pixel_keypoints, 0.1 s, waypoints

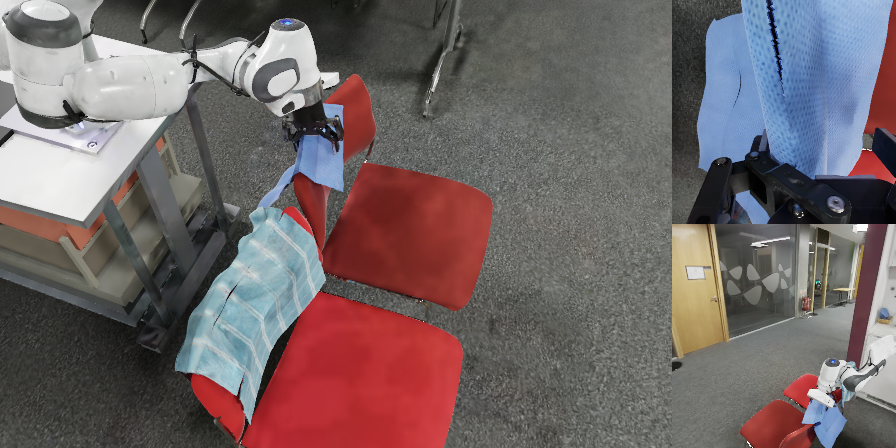R -45 -177 1341, 16 66 73, 97 3 -24, 88. Camera 1705, 0 -60 -80

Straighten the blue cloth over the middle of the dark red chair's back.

R483337495465392494507399501
